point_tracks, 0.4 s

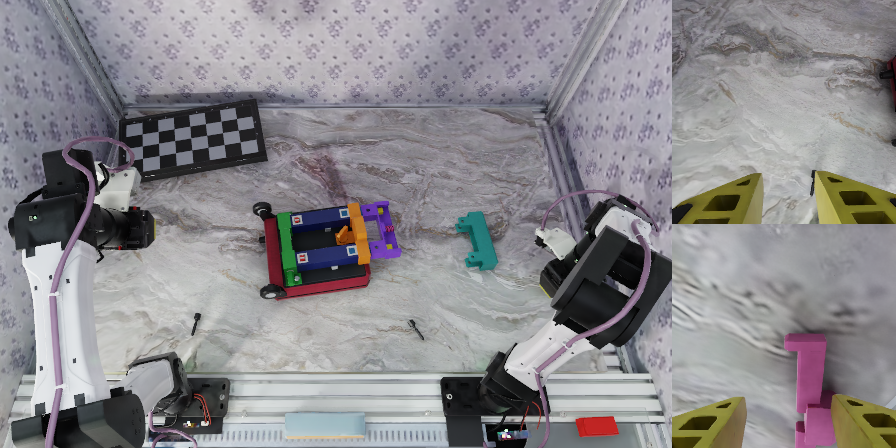R 471 128 989, -2 53 85, 89 -37 25, 43. L -342 11 802, 0 5 100, 100 -3 1, 24. Camera 953, 0 -50 -86
0: (587.0, 257.8, 0.887)
1: (548.4, 290.8, 0.981)
2: (571.5, 278.7, 0.997)
10: (100.8, 227.6, 0.683)
11: (148.5, 230.2, 0.803)
12: (122.7, 230.9, 0.802)

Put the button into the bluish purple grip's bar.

0: (583.2, 259.3, 0.906)
1: (546.4, 290.3, 1.002)
2: (569.9, 277.9, 1.016)
10: (100.8, 227.6, 0.683)
11: (148.5, 230.1, 0.803)
12: (122.7, 230.8, 0.802)
